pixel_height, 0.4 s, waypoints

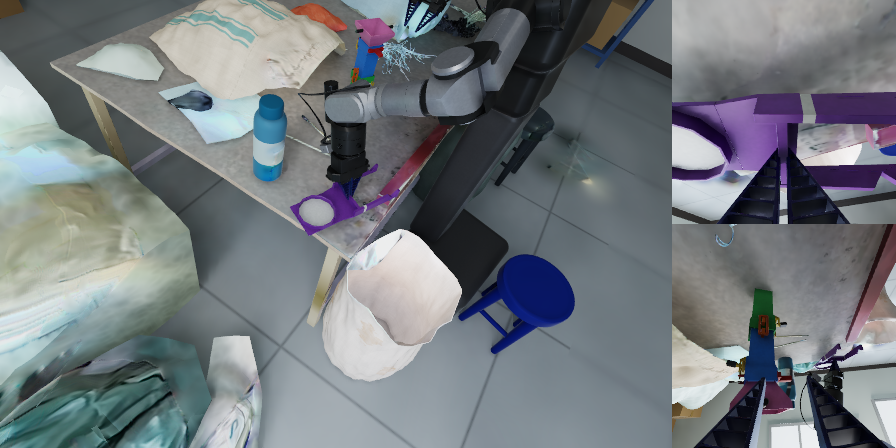R 349 582 1221, -37 82 -43, 73 -4 -69, 43. L 174 809 672, 16 97 -19, 84 -3 55, 8. Camera 868, 14 81 57, 99 -17 0

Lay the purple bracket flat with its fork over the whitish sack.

R429050197492470506499 L355207058500552502492
